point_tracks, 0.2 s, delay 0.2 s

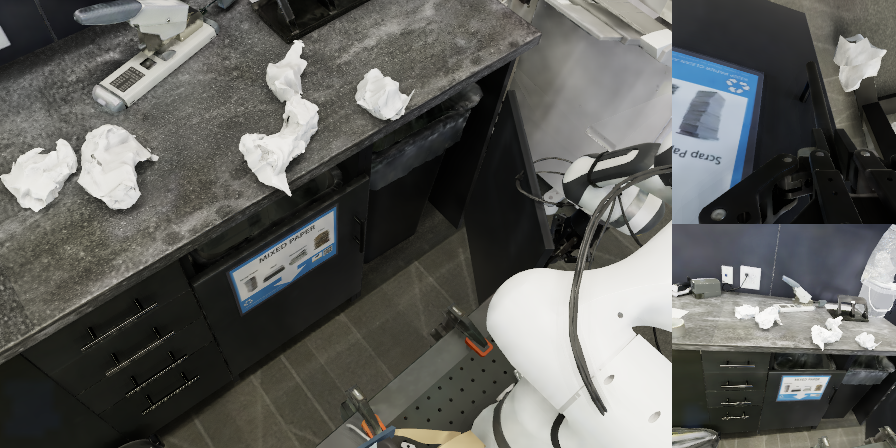R 496 75 1403, -34 60 73, 34 80 -50, 13. Camera 942, 0 -53 -85
0: (585.7, 225.8, 1.316)
1: (548.8, 251.0, 1.412)
2: (556.2, 262.9, 1.395)

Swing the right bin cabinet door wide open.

0: (590.9, 225.9, 1.318)
1: (554.6, 254.5, 1.408)
2: (559.8, 261.7, 1.398)
